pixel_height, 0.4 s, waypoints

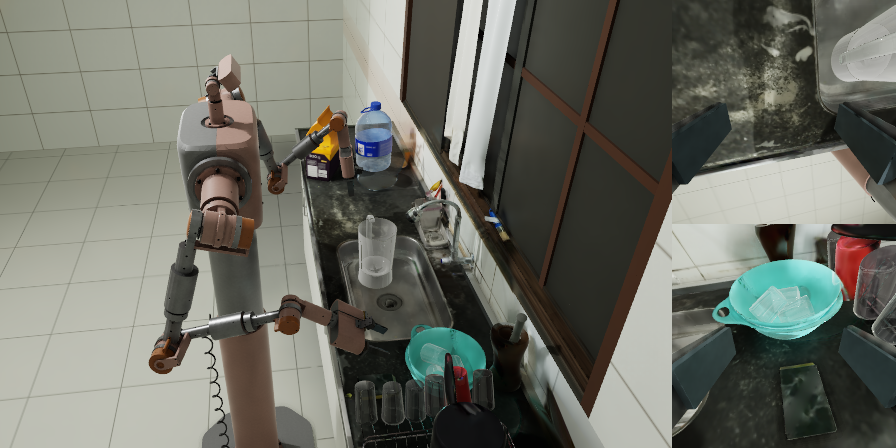R 130 1193 1167, 85 52 3, 0 7 -100, 78. L 59 1190 1985, 15 98 -13, 0 -13 -99, 78. Camera 1445, 0 56 83, 100 0 0

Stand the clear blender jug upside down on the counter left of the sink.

R409336256514533535500 L354197227476530459500
